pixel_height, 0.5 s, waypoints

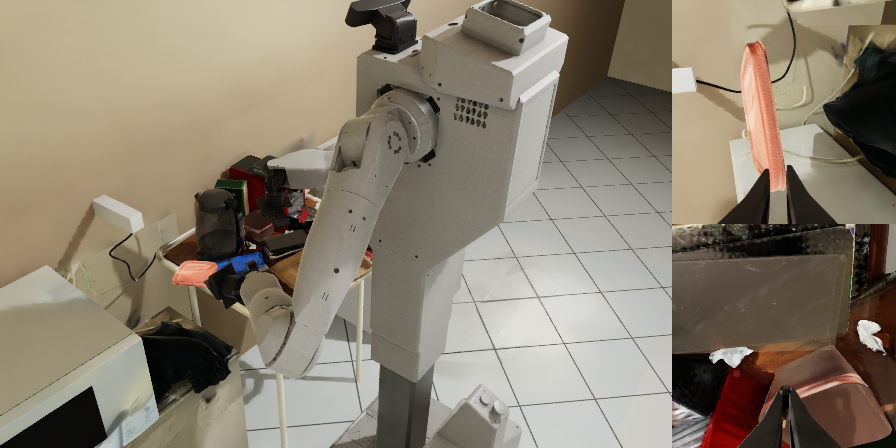R -204 1248 1838, -7 98 18, -94 0 -35, 4. L -340 1156 1408, -71 39 59, 30 92 -24, 10. Base. Head -12 65. Camera 1337, 0 56 83, 100 0 0

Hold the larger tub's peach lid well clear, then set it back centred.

R257214102497514499496 L193297175497493499490 B500500500
